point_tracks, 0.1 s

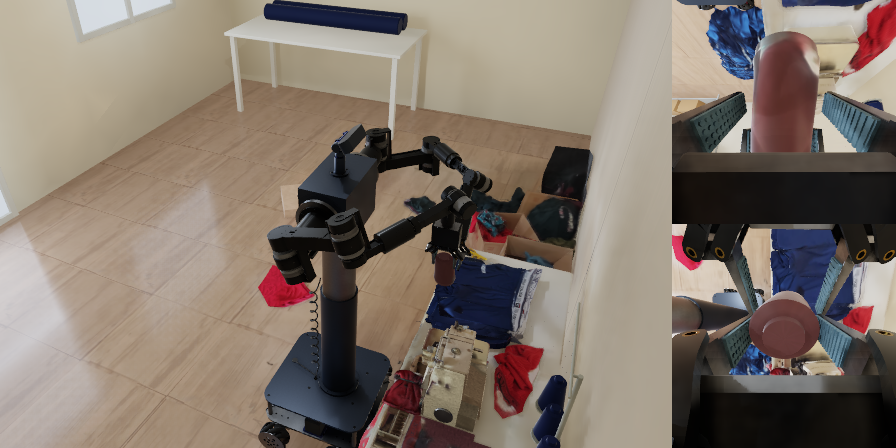R 385 137 1956, 10 66 75, 92 23 -32, 66. L 394 155 1987, -29 95 -13, 92 24 -33, 82. Camera 1574, 0 -82 -57
0: (446.0, 241.1, 1.866)
1: (432.5, 259.6, 1.970)
2: (456.2, 265.6, 1.942)
10: (453.8, 235.4, 2.003)
11: (459.2, 270.8, 1.971)
12: (431.4, 263.4, 2.004)

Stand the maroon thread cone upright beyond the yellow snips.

0: (446.0, 241.1, 1.867)
1: (433.9, 260.0, 1.968)
2: (454.7, 265.3, 1.944)
10: (453.7, 237.0, 2.002)
11: (459.3, 272.4, 1.970)
12: (431.0, 264.9, 2.003)
